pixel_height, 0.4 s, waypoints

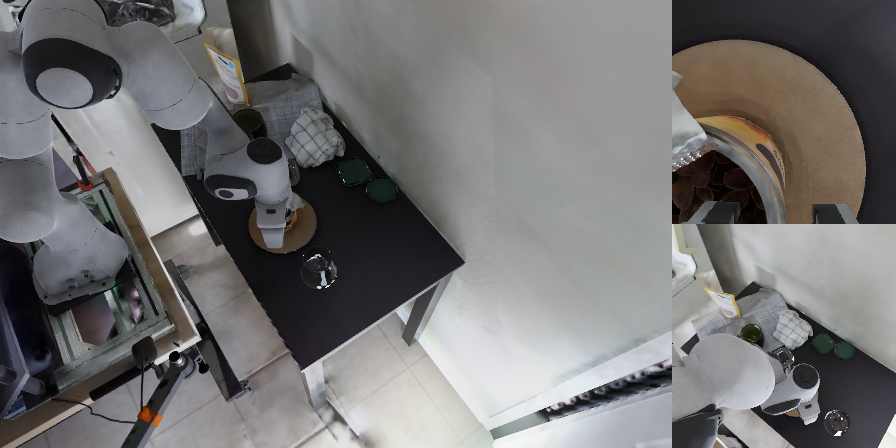R -150 1028 602, -1 100 0, 3 0 -100, 32. Camera 1097, 0 87 50, 100 0 0

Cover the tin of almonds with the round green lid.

R282207128500500499502
